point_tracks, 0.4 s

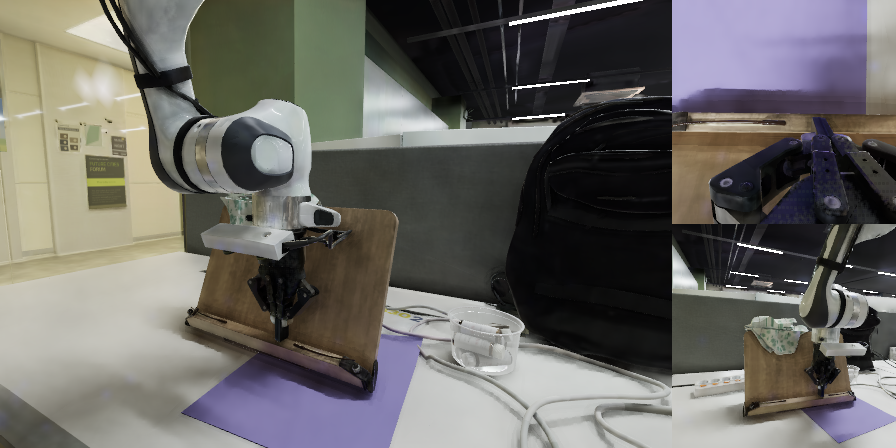R -87 172 527, -2 99 13, -85 -8 51, 0. Camera 298, 2 -99 -12
0: (281.9, 258.0, 0.512)
1: (286.7, 333.2, 0.522)
2: (277.0, 330.0, 0.533)

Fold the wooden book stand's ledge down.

0: (275.5, 265.1, 0.500)
1: (280.3, 342.1, 0.509)
2: (270.4, 338.7, 0.520)
